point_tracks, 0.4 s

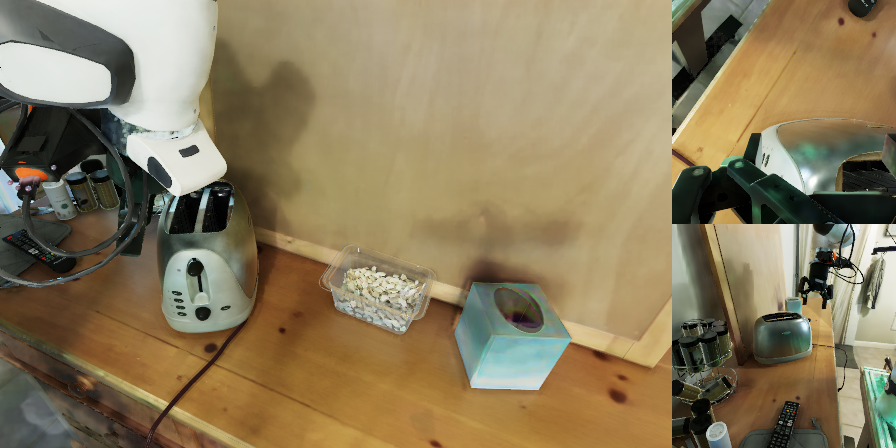R -278 4 514, -44 58 69, -14 -80 58, 88. Camera 549, 5 -81 -59
0: (142.6, 167.8, 0.431)
1: (129.0, 259.7, 0.483)
2: (142.3, 197.1, 0.545)

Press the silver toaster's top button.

0: (146.6, 211.5, 0.399)
1: (114.4, 284.1, 0.463)
2: (160.1, 217.4, 0.523)
